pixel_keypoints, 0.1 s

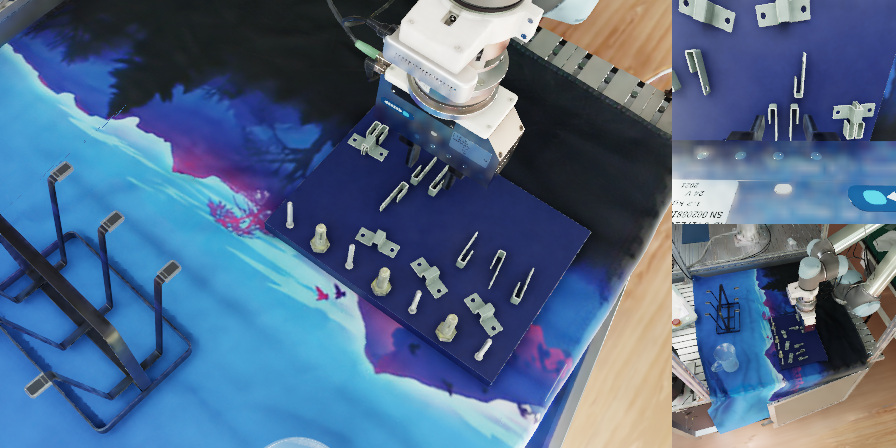R 110 -64 823, -6 49 87, -80 -54 25, 42. Camera 725, 5 -49 -87

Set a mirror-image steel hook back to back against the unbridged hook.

R614325505618445504570400505
